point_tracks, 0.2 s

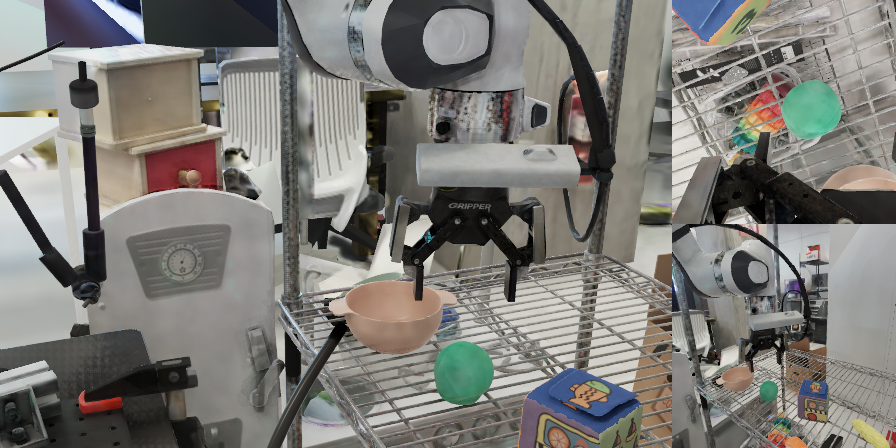R 130 76 791, 0 95 32, -100 -1 2, 88. Camera 450, 0 -94 -33
0: (470.4, 185.6, 0.752)
1: (516.9, 299.4, 0.790)
2: (410.2, 298.3, 0.792)

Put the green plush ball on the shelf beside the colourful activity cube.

0: (475.2, 185.4, 0.755)
1: (521.0, 298.8, 0.793)
2: (414.8, 297.7, 0.795)
